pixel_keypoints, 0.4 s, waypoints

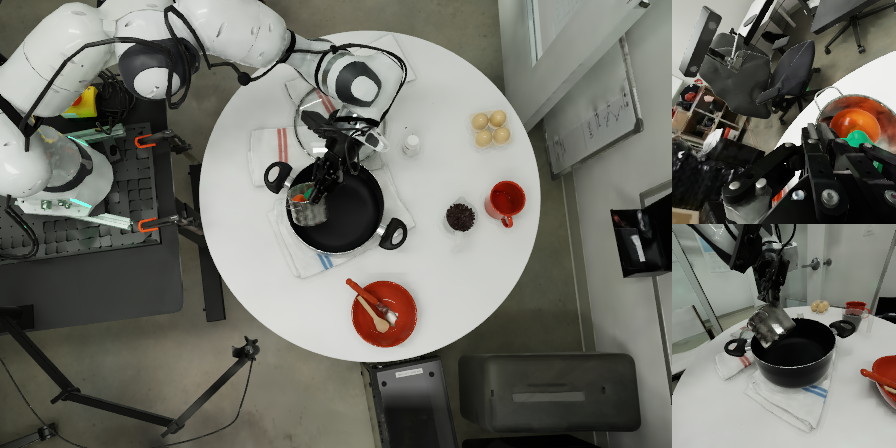R -49 -55 1257, -49 84 23, -37 -44 82, 4. Camera 1444, 0 -19 -98

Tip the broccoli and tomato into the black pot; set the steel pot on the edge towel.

R502389558483461540481460537
